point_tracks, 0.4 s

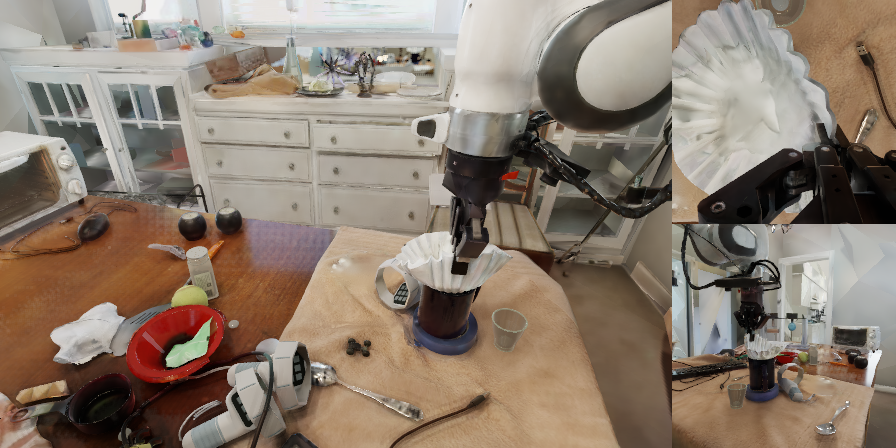R 174 57 527, 0 88 47, -13 46 -88, 6. Camera 507, -1 -86 -51
0: (473.3, 185.6, 0.471)
1: (457.5, 259.6, 0.538)
2: (460.3, 269.7, 0.516)

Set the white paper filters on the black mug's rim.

0: (474.5, 185.9, 0.470)
1: (458.7, 260.7, 0.536)
2: (461.4, 270.0, 0.515)
